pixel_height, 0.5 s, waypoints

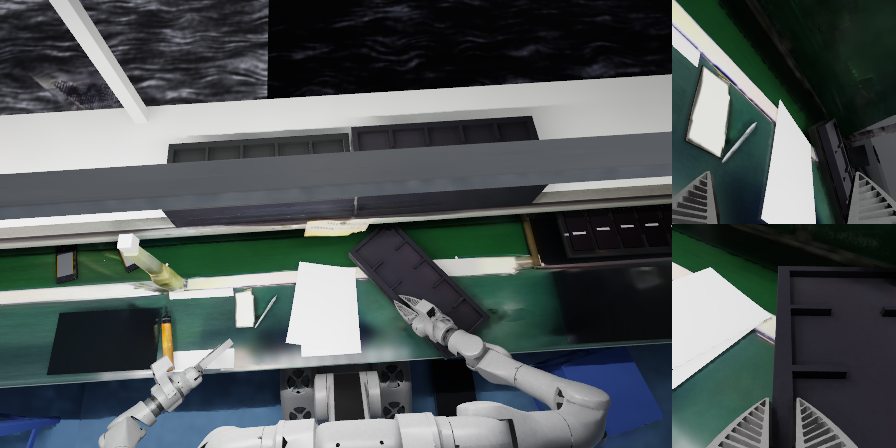R 202 1465 358, -50 63 59, 75 -2 66, 16. L -369 1402 202, 63 34 70, 47 -88 1, 104. Camera 1540, -1 91 40, 100 1 0

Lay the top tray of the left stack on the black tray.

R401302073501500501523 L224346138500500500501
